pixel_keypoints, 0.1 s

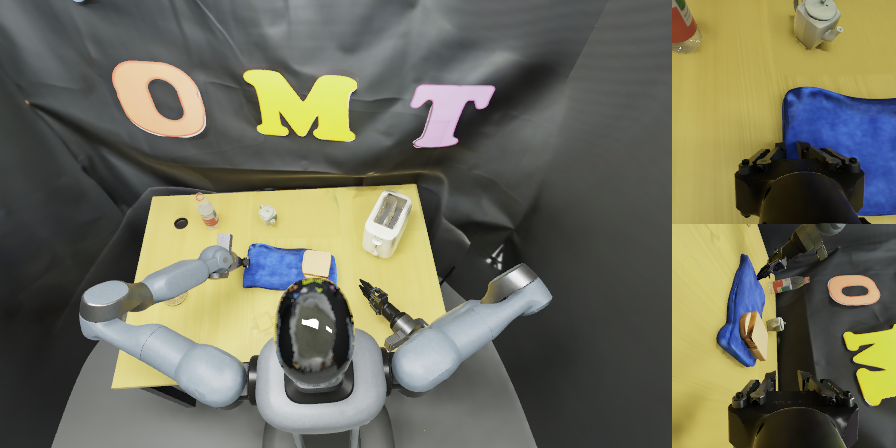R 88 208 1355, -61 -56 56, 2 -72 -70, 29. L -345 153 1524, 12 14 98, 99 -1 -12, 17. Camera 1406, 0 -53 -85

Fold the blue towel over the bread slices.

R549625500525597503526582497 L400558501413560501408560500
